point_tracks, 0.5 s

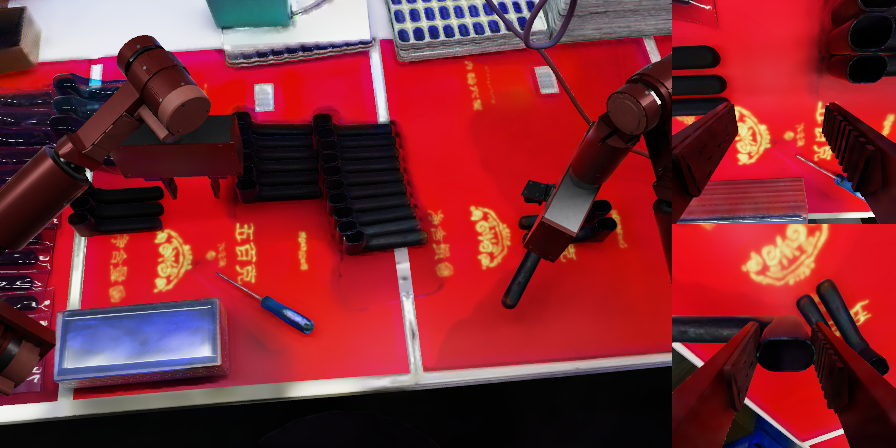R 298 9 925, 0 42 91, 52 -78 35, 32. L -209 -52 966, 0 42 91, 100 -3 2, 56. Camera 949, 0 -42 -91
0: (574.4, 191.0, 0.816)
1: (538.8, 244.5, 0.916)
2: (553.6, 216.0, 0.934)
10: (177.7, 146.3, 0.858)
11: (220.8, 188.4, 0.967)
12: (169.5, 189.8, 0.966)

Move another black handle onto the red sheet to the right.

0: (652.1, 192.3, 0.840)
1: (602.4, 231.8, 0.948)
2: (628.8, 228.5, 0.950)
10: (229.0, 136.0, 0.867)
11: (266.1, 179.2, 0.976)
12: (215.2, 179.8, 0.975)
